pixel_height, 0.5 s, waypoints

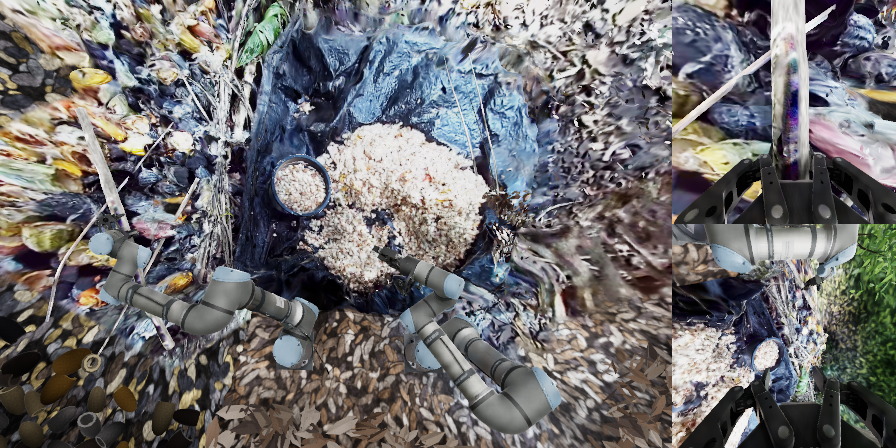R 78 1446 338, -80 35 48, -30 -94 19, 71. L -960 1574 455, -27 89 36, 92 13 36, 48. Camera 1970, -5 95 30, 100 5 0

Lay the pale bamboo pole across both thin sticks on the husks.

R377252525500500500501 L127235396500500499516
